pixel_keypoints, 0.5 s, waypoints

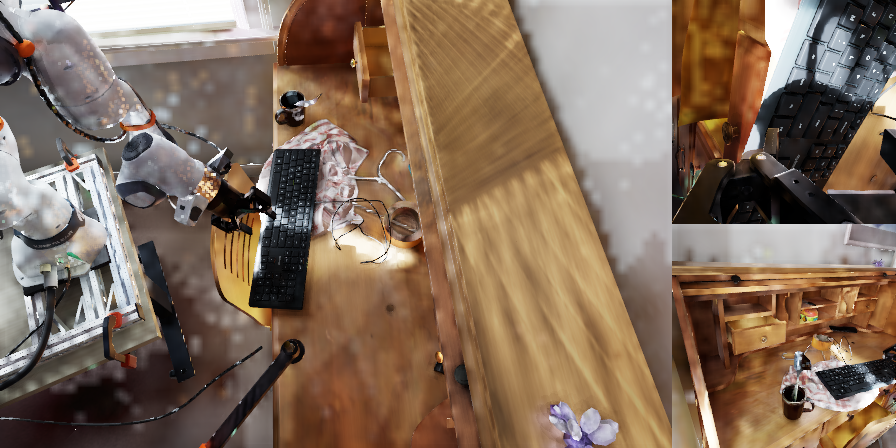R -179 0 1047, 58 43 69, 80 -47 -37, 76. Camera 1015, -1 -45 -89

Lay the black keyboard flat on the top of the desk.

R384474531410511536437497511
